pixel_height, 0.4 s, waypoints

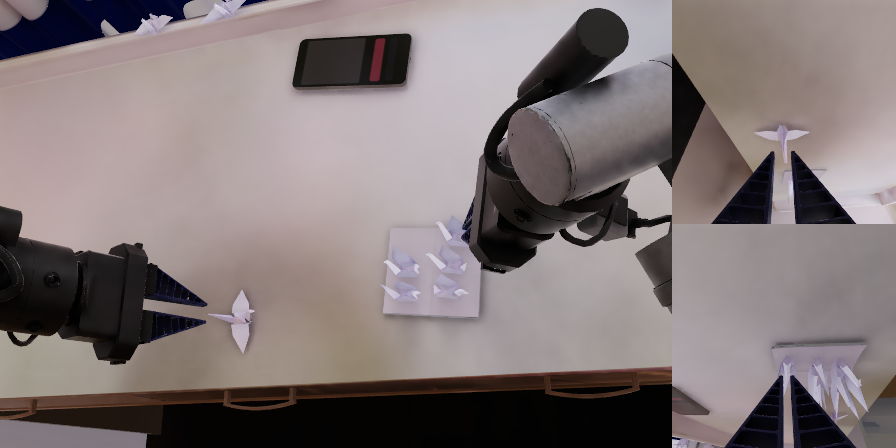R -78 682 239, -38 92 10, -17 3 -98, 9. L -388 669 172, 42 91 2, 2 -3 100, 19. Camera 726, -29 89 35, 95 31 0

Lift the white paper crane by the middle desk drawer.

R470232044500500500501 L212316040500499499499
